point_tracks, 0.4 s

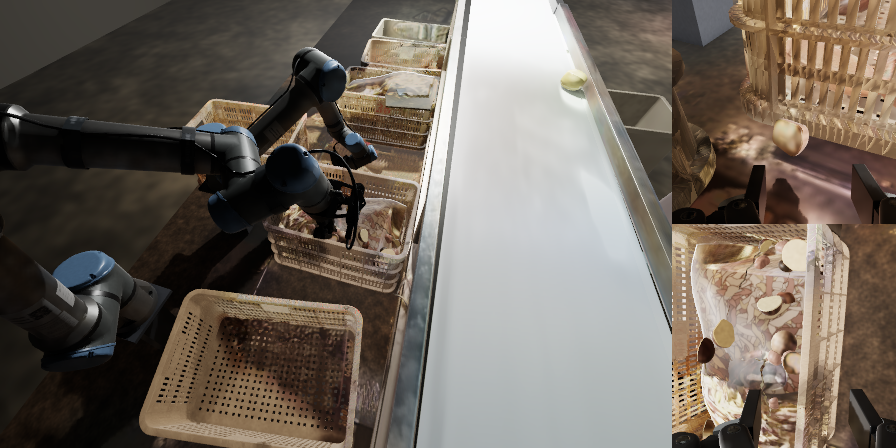R -3 -14 758, 22 24 94, -21 96 -20, 51. L -100 -209 1504, -87 39 29, -15 -78 61, 49. Camera 1122, 0 -61 -79
0: (321.9, 203.7, 0.645)
1: (337.8, 205.0, 0.765)
2: (331.8, 232.2, 0.751)
10: (336.9, 171.0, 1.470)
11: (314.9, 177.0, 1.525)
12: (316.4, 186.6, 1.483)

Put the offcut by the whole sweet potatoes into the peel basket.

0: (322.0, 203.4, 0.642)
1: (337.9, 204.7, 0.763)
2: (332.0, 231.8, 0.749)
10: (336.9, 171.0, 1.470)
11: (314.8, 177.0, 1.525)
12: (316.3, 186.5, 1.484)
